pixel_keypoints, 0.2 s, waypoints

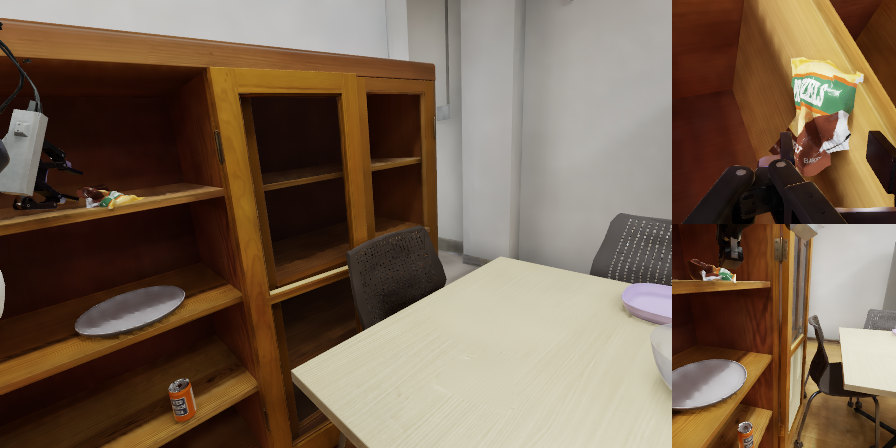R -548 -81 683, 15 15 98, -3 99 -15, 52. Camera 466, -10 -97 -23

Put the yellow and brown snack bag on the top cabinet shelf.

R175415496242421496237467497
